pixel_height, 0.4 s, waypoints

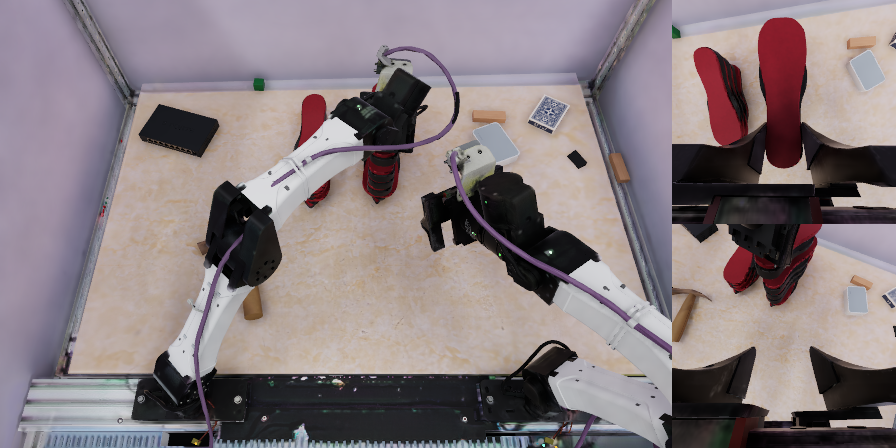R 166 760 443, -36 52 78, 91 0 42, 87. L 69 785 627, 10 69 72, 99 0 -14, 54. Camera 956, -3 87 49, 100 3 0

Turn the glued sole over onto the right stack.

R448212196500500500501 L386143150499499500476
